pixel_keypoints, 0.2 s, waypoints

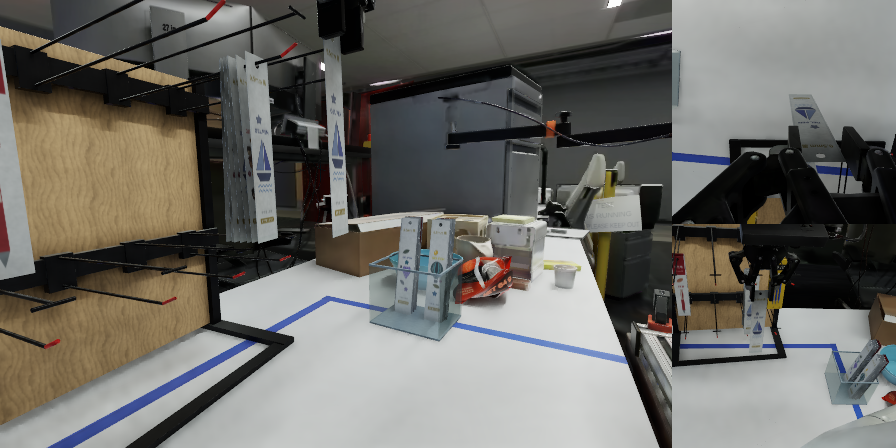R 5 -168 293, 5 99 11, -46 12 -88, 33. Camera 267, -2 -99 -13

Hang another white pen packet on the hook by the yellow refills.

R489078494498214454487202553
